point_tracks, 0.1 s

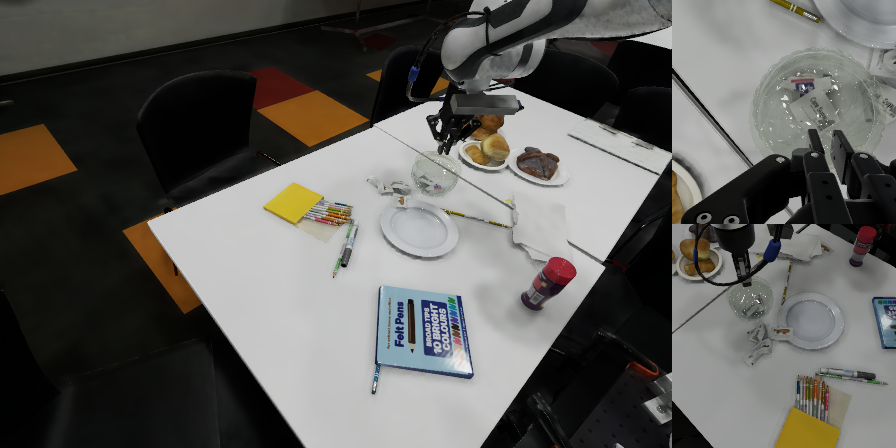R 273 -189 888, -8 70 71, -99 0 -12, 15. Camera 603, 9 -70 -71
0: (460.2, 103.8, 0.803)
1: (450.8, 149.0, 0.890)
2: (437.7, 148.6, 0.886)

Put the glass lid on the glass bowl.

0: (459.2, 105.6, 0.806)
1: (447.2, 150.2, 0.892)
2: (439.7, 150.1, 0.889)
